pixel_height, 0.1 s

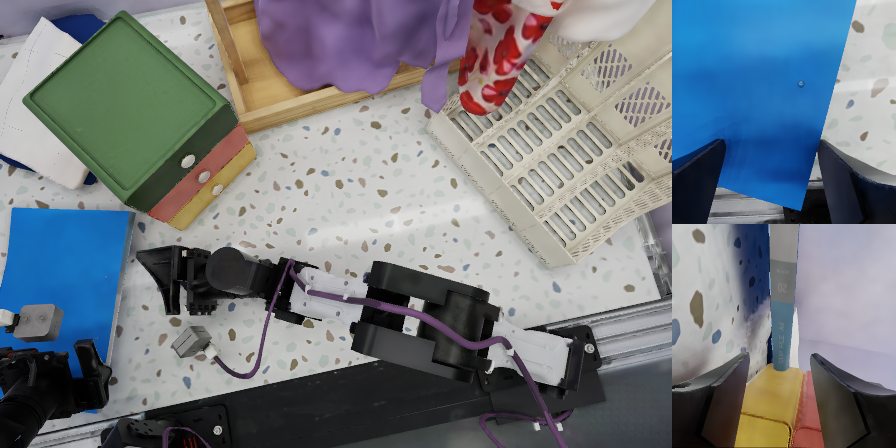R -294 700 67, -98 21 -5, -21 -98 1, 53. L -391 692 -98, -11 88 46, 99 7 10, 76. Camera 758, 0 98 18, 100 0 0

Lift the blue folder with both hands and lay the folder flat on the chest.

R152265059500500500501 L057371081502500512498
